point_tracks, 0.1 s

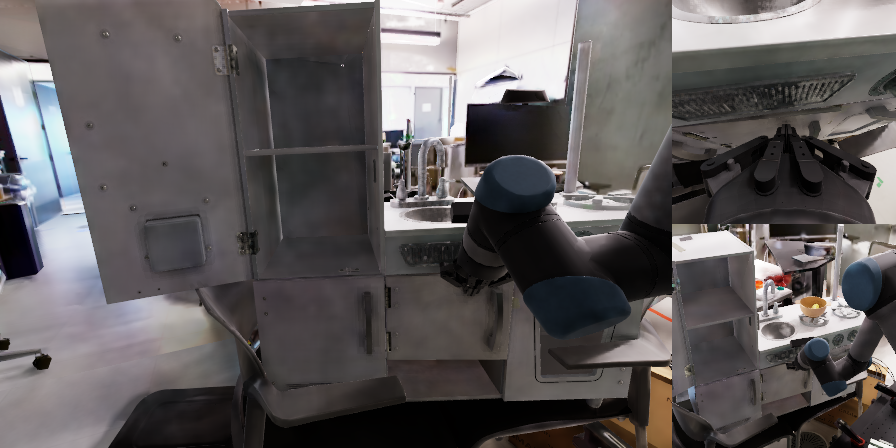R 248 116 600, 16 56 81, 98 -1 -18, 1. Camera 421, -6 -97 -23
0: (484.9, 255.5, 0.503)
1: (465.1, 287.3, 0.602)
2: (477.5, 287.5, 0.598)

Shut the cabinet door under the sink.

0: (491.6, 249.8, 0.487)
1: (458.5, 284.0, 0.589)
2: (495.2, 284.7, 0.577)
